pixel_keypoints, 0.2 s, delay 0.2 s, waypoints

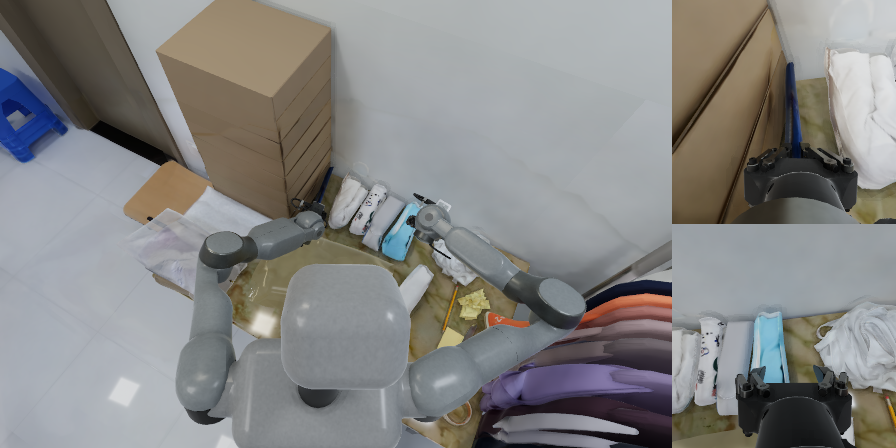R 297 19 1371, 10 7 99, 85 51 -12, 77. L -77 -69 1565, 4 -30 95, 91 40 9, 13. Camera 1359, 2 -50 -87

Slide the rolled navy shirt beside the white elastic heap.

R581490488566484488588503490 L478483481483471482479468483
